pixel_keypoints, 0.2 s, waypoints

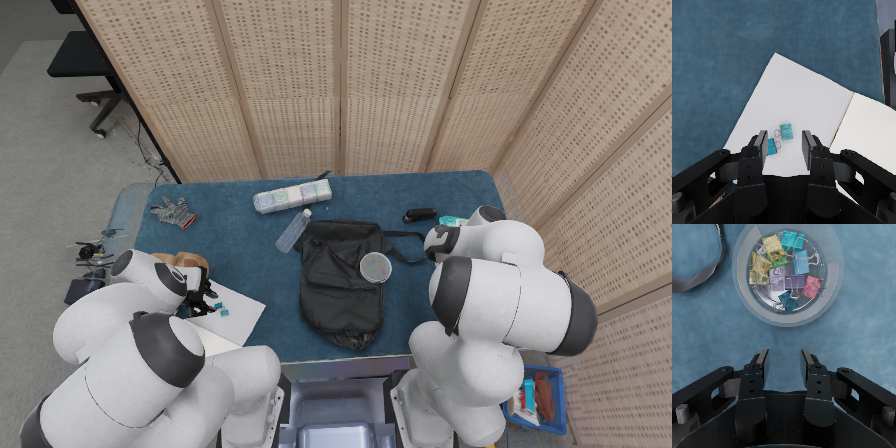R 388 167 1140, -1 59 81, 99 14 -9, 31. L -381 239 1074, 34 46 82, 5 86 -51, 34. Camera 1160, 0 -51 -86

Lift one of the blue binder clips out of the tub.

R631537513614568507627570508 L349598500
